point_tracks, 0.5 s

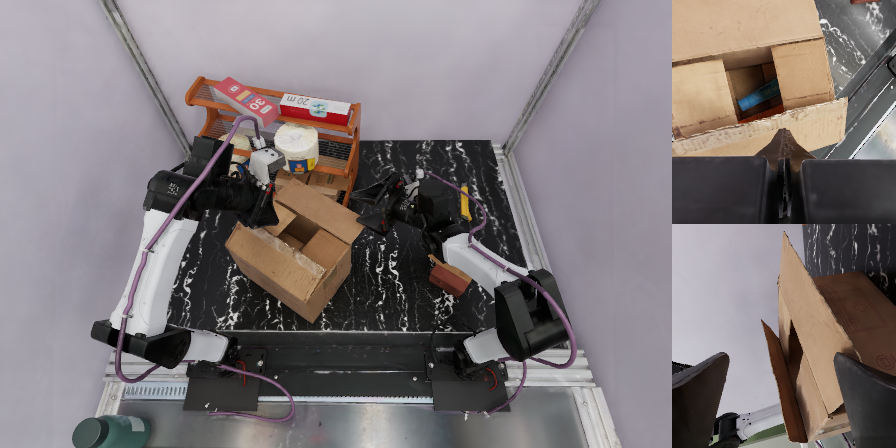R 60 -43 893, -80 -35 49, 22 60 77, 89. L -132 -14 762, 64 6 77, 65 49 -58, 0. Camera 975, -2 -51 -86
0: (402.2, 223.2, 0.834)
1: (355.9, 192.4, 0.851)
2: (363.2, 219.8, 0.935)
10: (225.7, 213.0, 0.669)
11: (277.2, 219.8, 0.756)
12: (272.0, 215.3, 0.768)

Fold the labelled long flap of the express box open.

0: (402.3, 227.7, 0.841)
1: (356.1, 198.0, 0.863)
2: (364.1, 225.6, 0.944)
10: (225.7, 212.8, 0.669)
11: (277.2, 219.7, 0.756)
12: (272.0, 215.2, 0.767)
